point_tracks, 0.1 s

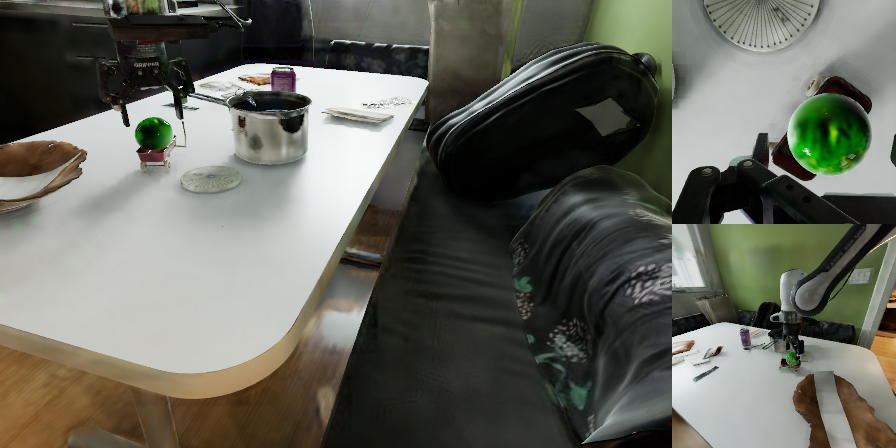R -325 -181 749, -3 87 49, -80 27 -53, 88. Camera 314, 3 -87 -50
0: (141.6, 50.9, 0.691)
1: (184.7, 118.8, 0.778)
2: (122.4, 127.3, 0.721)

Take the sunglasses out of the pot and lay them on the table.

0: (137.6, 5.2, 0.658)
1: (171.2, 82.4, 0.735)
2: (130.1, 85.9, 0.699)
